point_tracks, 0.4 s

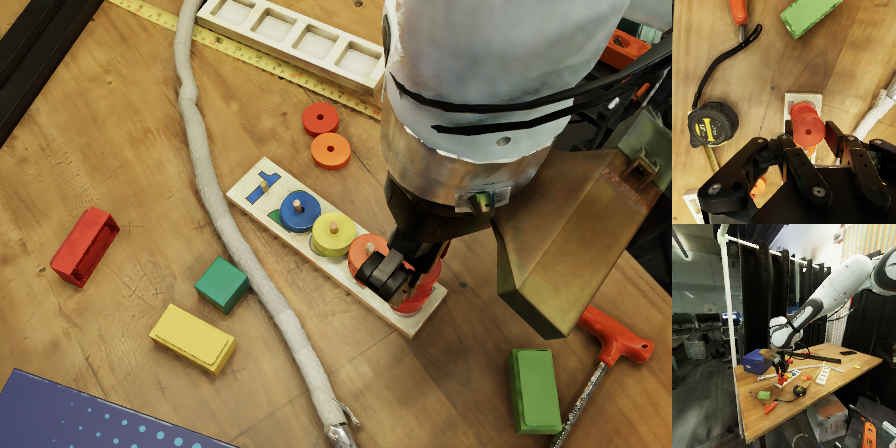R 64 31 505, 0 45 89, -63 70 -35, 35. Camera 546, 0 -45 -89
0: (441.7, 185.0, 0.398)
1: (440.1, 238.4, 0.515)
2: (397.8, 290.5, 0.495)

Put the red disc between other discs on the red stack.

0: (441.0, 189.8, 0.402)
1: (435.6, 247.0, 0.517)
2: (401.8, 288.6, 0.502)
